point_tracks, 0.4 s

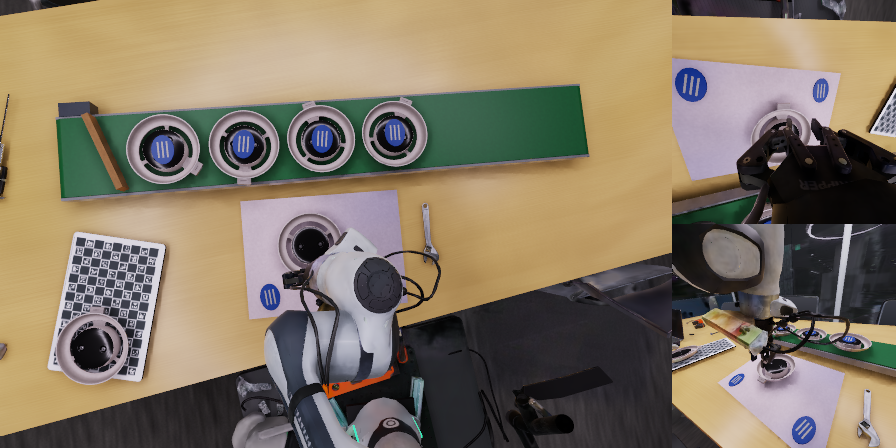R -62 106 798, -34 9 94, -93 11 -35, 40. Camera 893, 9 -6 -99
0: (324.0, 276.8, 0.685)
1: (319.9, 272.3, 0.808)
2: (292.7, 276.6, 0.787)

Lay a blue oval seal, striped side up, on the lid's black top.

0: (262.9, 305.4, 0.698)
1: (280.5, 292.5, 0.820)
2: (252.9, 298.8, 0.813)
